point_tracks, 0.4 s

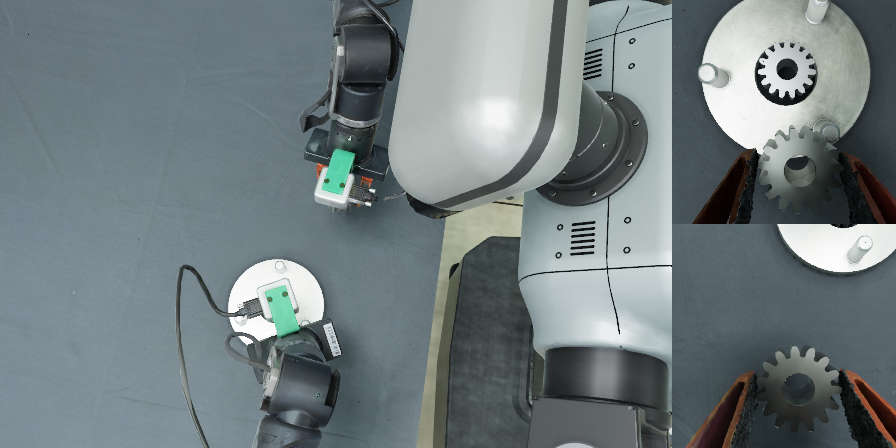R 10 -45 949, -12 66 74, -95 -29 9, 42. L -59 153 922, -12 -8 99, 95 -31 9, 42. Camera 991, 0 -31 -95
0: (356.1, 124.3, 0.860)
1: (364.9, 197.3, 0.947)
2: (321.9, 184.6, 0.952)
10: (298.1, 363.6, 0.803)
11: (313.9, 330.7, 0.925)
12: (269.7, 346.0, 0.919)

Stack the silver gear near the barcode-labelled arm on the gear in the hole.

0: (356.3, 124.2, 0.860)
1: (360.8, 196.0, 0.947)
2: (326.3, 185.9, 0.952)
10: (275.0, 336.1, 0.807)
11: (295.8, 308.7, 0.927)
12: (259.1, 314.3, 0.925)
